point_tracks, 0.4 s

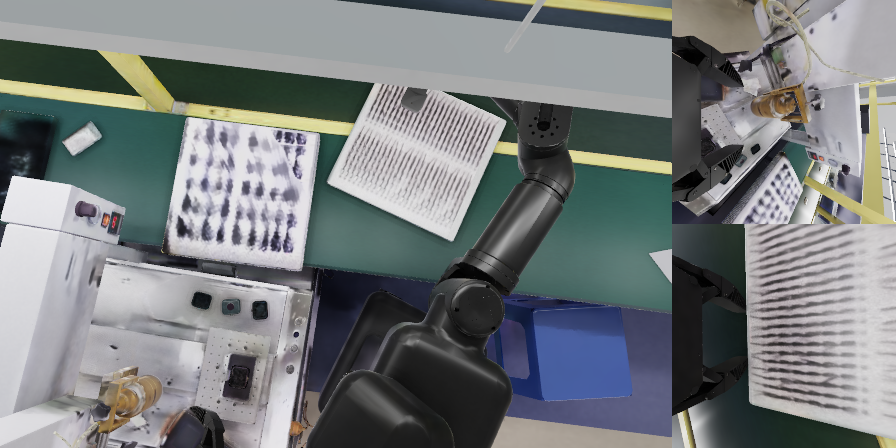R 231 -375 1218, 10 -3 99, -90 -44 7, 75. L -309 385 902, -62 -41 67, 62 -78 10, 94. Camera 1158, 0 -15 -99
0: (429.7, 65.2, 1.098)
1: (441.8, 86.9, 1.214)
2: (408.3, 71.7, 1.221)
10: (202.1, 472.2, 0.822)
11: (194.3, 400.4, 0.908)
12: (155.3, 449.4, 0.896)

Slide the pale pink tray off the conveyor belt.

0: (428.4, 75.9, 1.094)
1: (440.6, 96.8, 1.210)
2: (406.8, 81.4, 1.217)
